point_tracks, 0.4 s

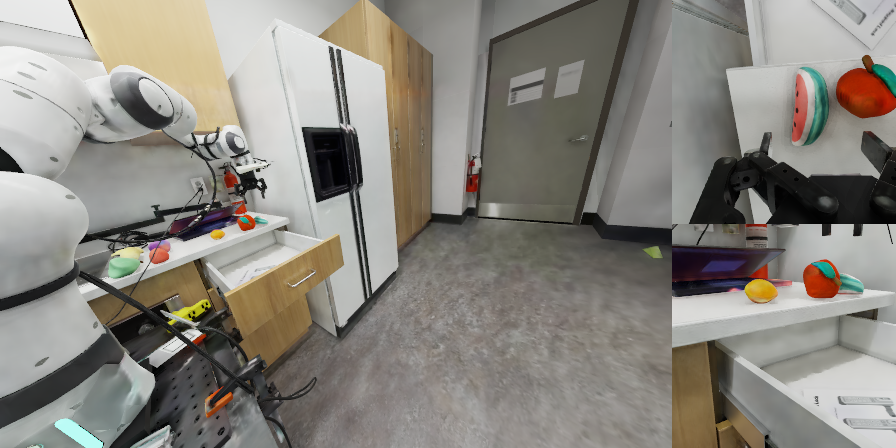R -412 -116 963, 18 92 34, -72 36 -60, 89. Camera 452, -15 -94 -31
0: (247.7, 177.8, 0.923)
1: (265.6, 198.5, 0.996)
2: (244.8, 204.6, 0.931)

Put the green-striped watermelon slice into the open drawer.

0: (247.6, 179.4, 0.930)
1: (264.7, 200.4, 1.000)
2: (243.7, 205.7, 0.934)
